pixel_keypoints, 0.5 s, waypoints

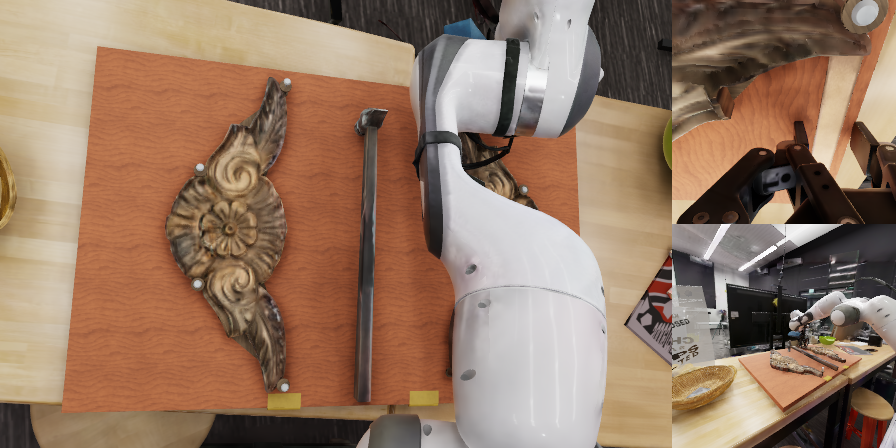R 272 -184 804, 19 16 97, 2 -99 16, 38. Camera 732, 24 -13 -96

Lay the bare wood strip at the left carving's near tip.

R682278503670336506670318498
